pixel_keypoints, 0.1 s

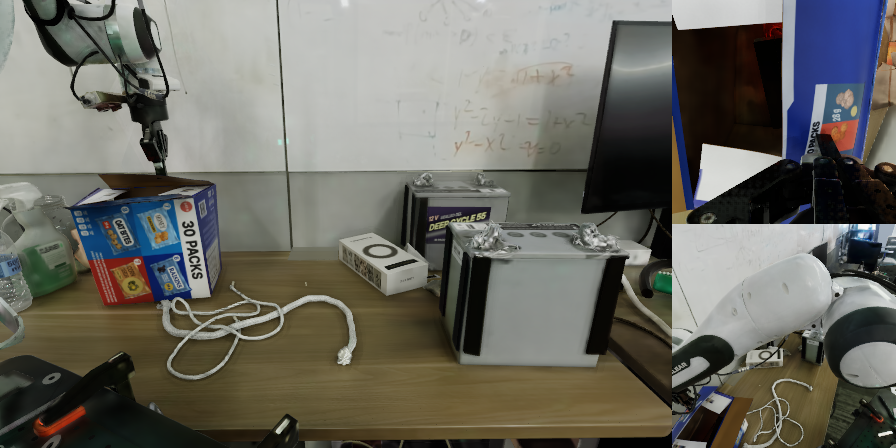R -400 -117 828, 5 95 32, -19 -31 93, 0. Camera 424, -2 -94 -33

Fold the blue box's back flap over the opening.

R313347481322430487323428480
